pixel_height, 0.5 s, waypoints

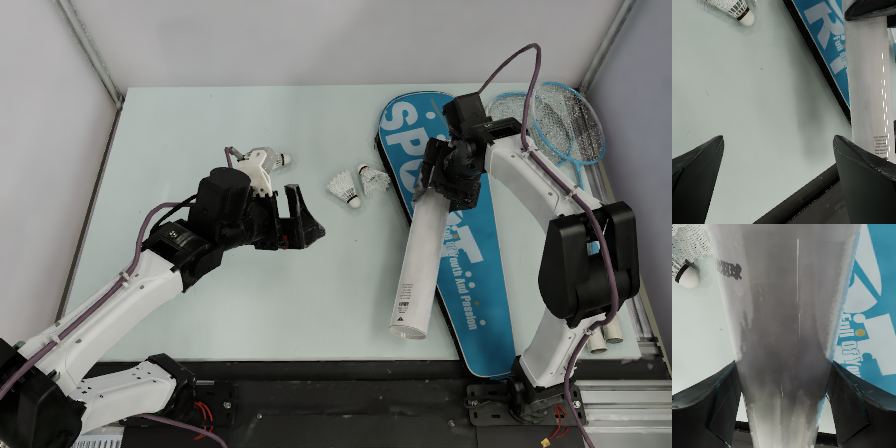R 169 829 543, -18 92 34, 94 27 -22, 64. L -83 755 440, 57 56 60, 81 -49 -32, 86. Camera 947, -2 86 51, 100 2 0

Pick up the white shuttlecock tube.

R397201121500508510484 L322237176479509499500
